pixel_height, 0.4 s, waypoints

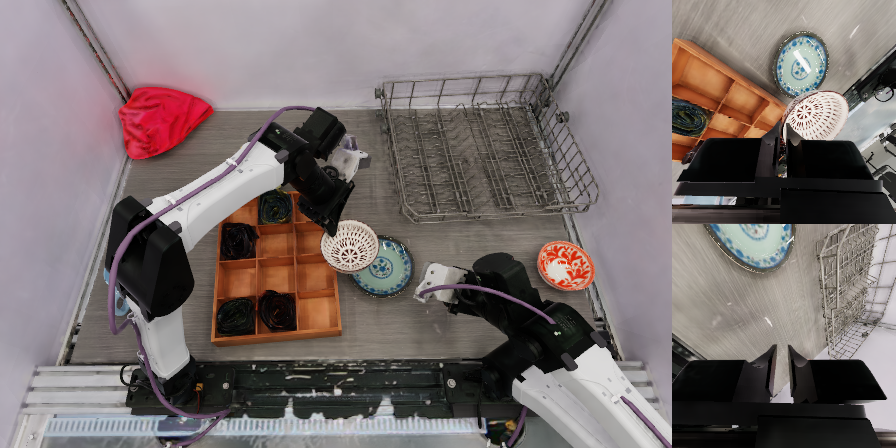R 252 738 286, -21 74 64, 29 -58 77, 15. L -19 700 391, 43 90 3, 68 -30 -67, 4. Camera 855, -1 87 50, 100 2 0

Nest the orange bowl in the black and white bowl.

R501287114484505502499 L353224143504497499496
